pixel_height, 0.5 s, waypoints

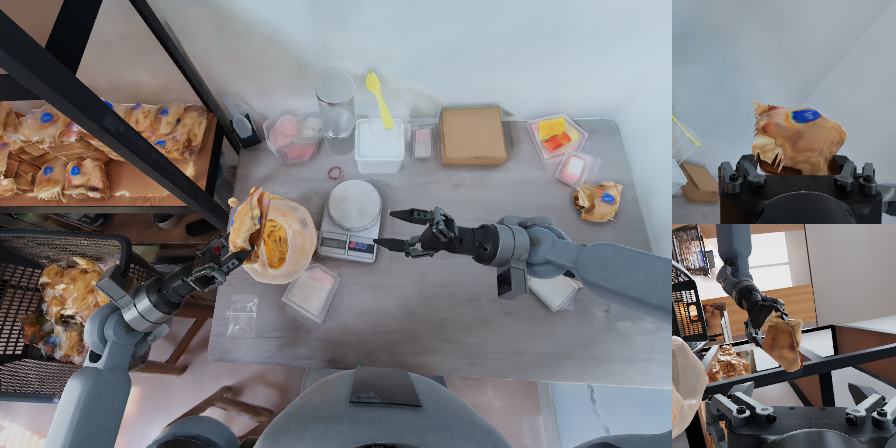R 22 546 181, -97 -23 11, 25 -96 14, 99. L -195 528 168, 85 -18 49, 27 -65 -71, 75. Camera 873, -9 94 33, 100 10 0

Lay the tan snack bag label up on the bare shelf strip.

R449220265466537468501 L185248291490464533459
